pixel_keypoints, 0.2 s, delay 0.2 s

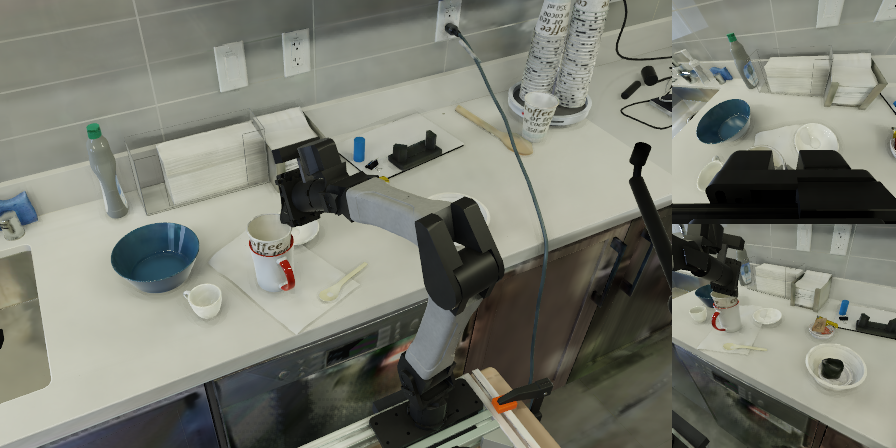R -99 -8 1206, -59 1 80, 76 -32 57, 4. Camera 921, -1 -76 -65

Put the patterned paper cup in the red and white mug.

R486494499443500495460490503
